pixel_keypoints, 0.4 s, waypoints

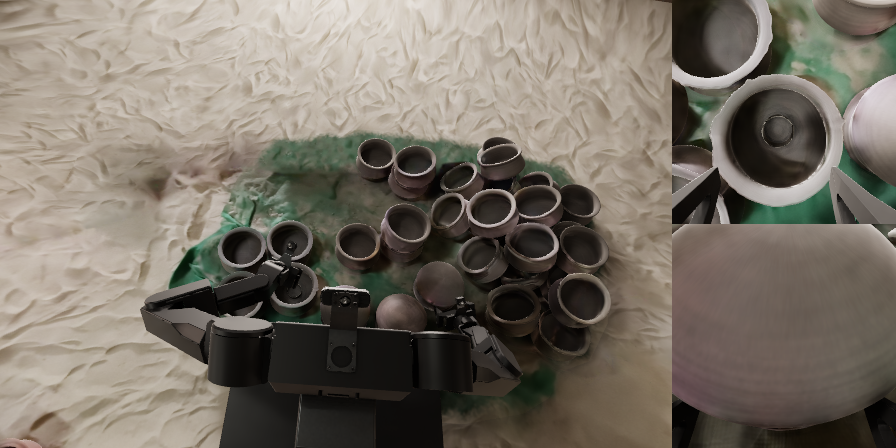R 425 310 1520, -24 -42 87, 96 -22 16, 100. L -160 162 1353, 17 9 98, 90 38 -20, 67. Camera 1498, 2 -52 -86

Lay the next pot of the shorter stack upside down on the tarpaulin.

R628652500598627501625617499 L442573500465580499441563501
